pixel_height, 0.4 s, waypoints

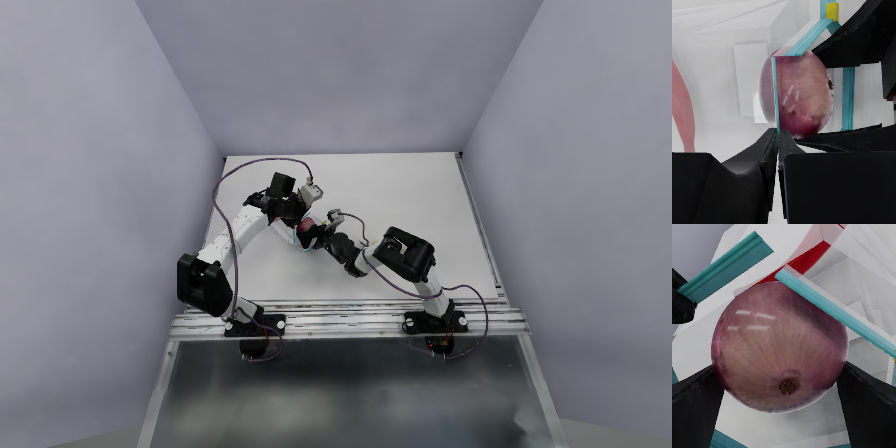R -127 865 468, -67 9 74, 64 58 51, 76. L -149 793 474, 35 84 42, 66 9 -74, 3. Camera 951, -2 87 50, 100 2 0

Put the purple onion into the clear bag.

R308233071497500495513 L300221159498501498497
